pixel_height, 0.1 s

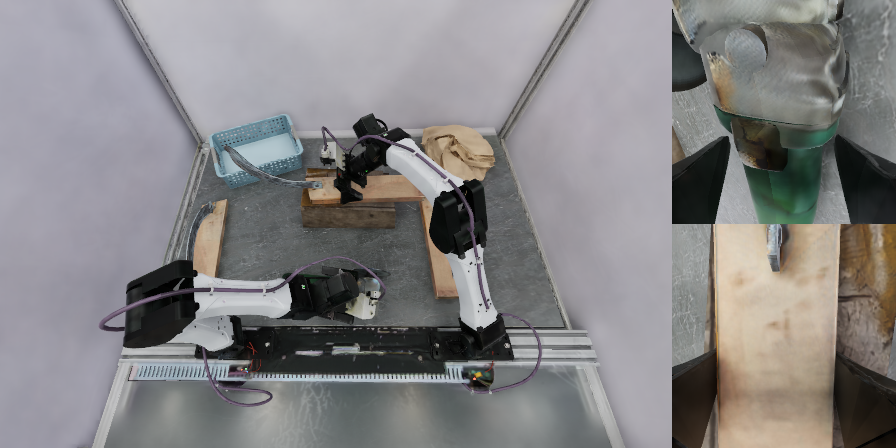R -3 737 538, -70 72 1, 1 -1 100, 81. L -26 815 259, 39 83 40, -13 48 -87, 79. Camera 855, -3 87 49, 100 3 0

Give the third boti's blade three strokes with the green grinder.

R343192106497500498459 L336288033500500500499
